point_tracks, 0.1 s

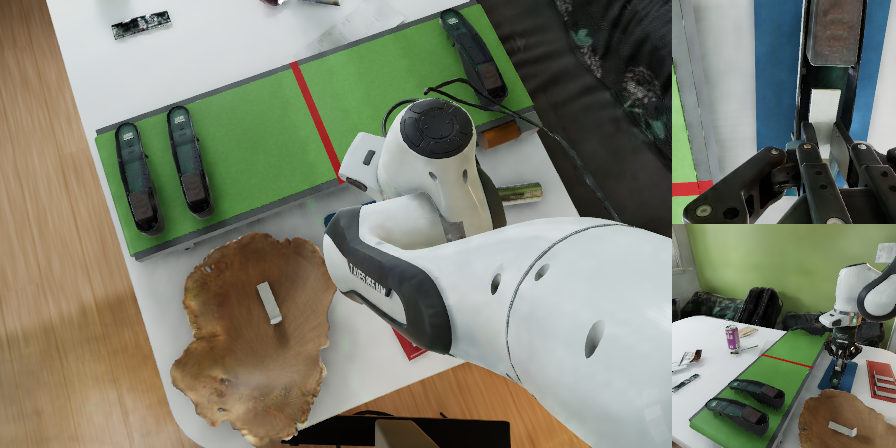R 90 -9 816, -1 24 97, 31 92 -22, 18. Camera 854, 1 -24 -97
0: (403.0, 196.4, 0.699)
1: (388.7, 207.5, 0.820)
2: (396.8, 229.5, 0.812)

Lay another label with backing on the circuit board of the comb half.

0: (403.3, 197.3, 0.700)
1: (390.8, 213.4, 0.819)
2: (395.2, 225.2, 0.814)
